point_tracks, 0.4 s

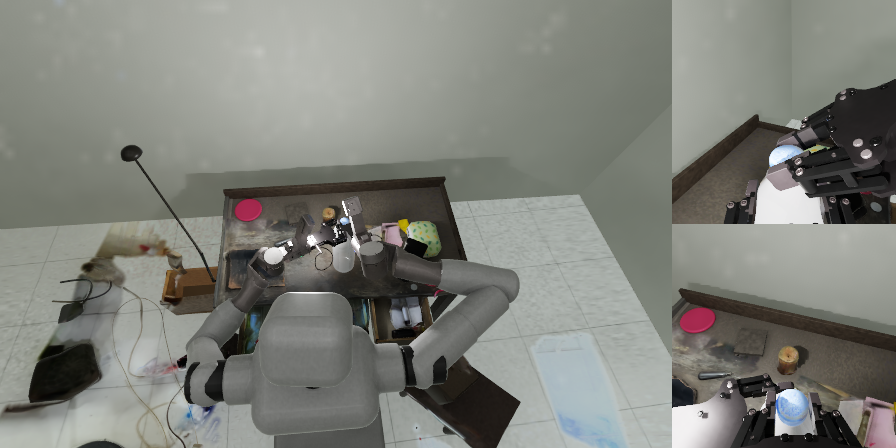R 30 -7 1104, -28 -40 87, 94 -28 18, 30. L 26 13 1137, 86 -38 33, 50 73 -46, 54. Camera 1270, -1 -53 -85
0: (357.3, 237.5, 0.999)
1: (337.9, 223.9, 1.099)
2: (352.2, 219.6, 1.108)
10: (312.4, 241.8, 1.097)
11: (349.2, 235.9, 1.120)
12: (338.2, 219.9, 1.154)

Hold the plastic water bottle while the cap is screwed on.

0: (356.4, 237.5, 1.002)
1: (340.0, 223.2, 1.104)
2: (349.8, 220.4, 1.110)
10: (312.2, 241.6, 1.098)
11: (345.9, 231.4, 1.130)
12: (340.7, 223.9, 1.146)
